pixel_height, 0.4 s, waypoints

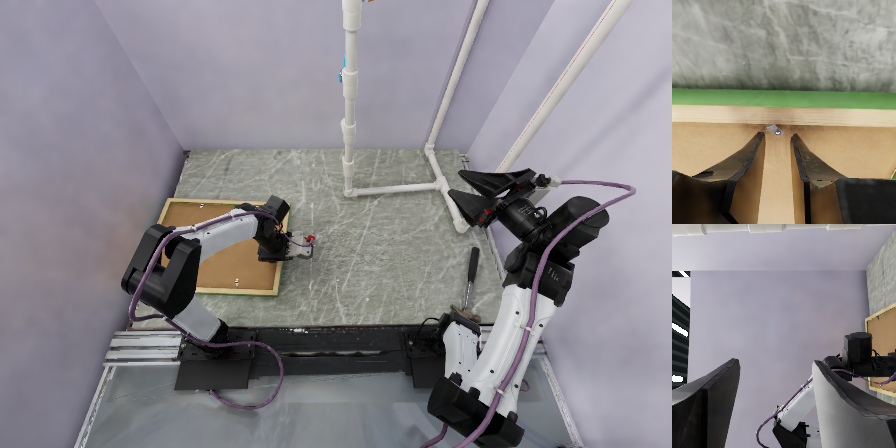R 256 433 358, -52 1 86, 0 100 -1, 52. L -177 822 373, 21 98 2, -4 3 -100, 19. Camera 855, 2 86 52, 100 -2 0

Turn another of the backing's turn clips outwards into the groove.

R462184422500500500501 L275257028502499501501
